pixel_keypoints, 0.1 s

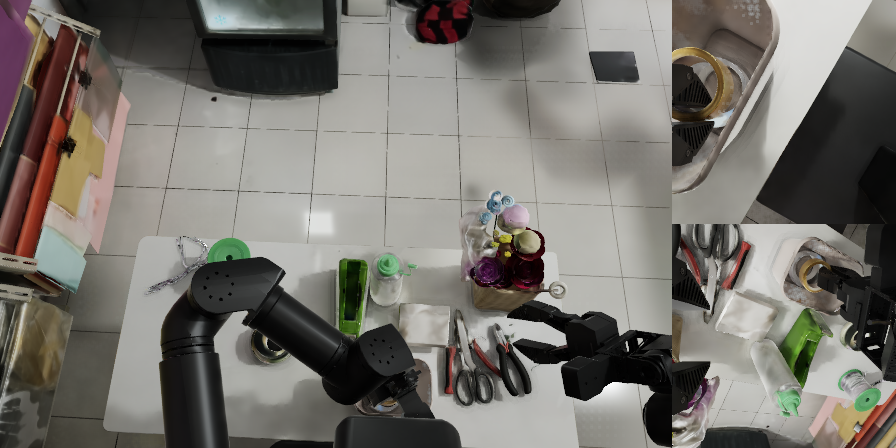R 327 188 970, -50 3 87, -22 -97 -9, 47. L 87 358 1133, -4 44 90, -89 40 -23, 12. Camera 1262, -2 -41 -91

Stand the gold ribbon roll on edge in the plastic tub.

R704655507654675503639632497 L551733451540752458549746455
